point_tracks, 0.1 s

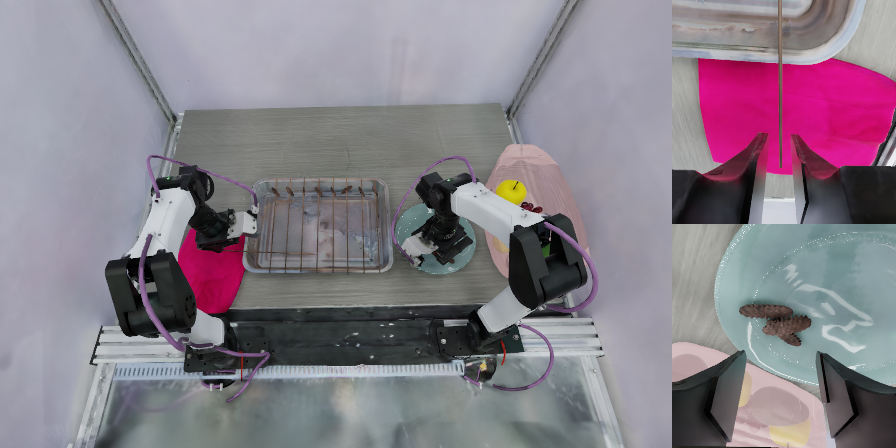R 296 52 966, 12 56 82, -58 -63 52, 60. L -290 53 932, 29 44 85, 7 88 -48, 17. Camera 941, -1 -47 -88
0: (455.3, 217.3, 0.868)
1: (460.1, 253.8, 0.946)
2: (437.6, 234.0, 0.987)
10: (192.2, 224.1, 0.830)
11: (220.8, 251.8, 0.923)
12: (222.1, 238.5, 0.941)

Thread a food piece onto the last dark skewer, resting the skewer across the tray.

0: (449.9, 224.4, 0.875)
1: (457.5, 257.0, 0.956)
2: (436.6, 238.8, 0.995)
10: (192.4, 227.4, 0.843)
11: (220.6, 254.7, 0.936)
12: (221.8, 241.2, 0.954)
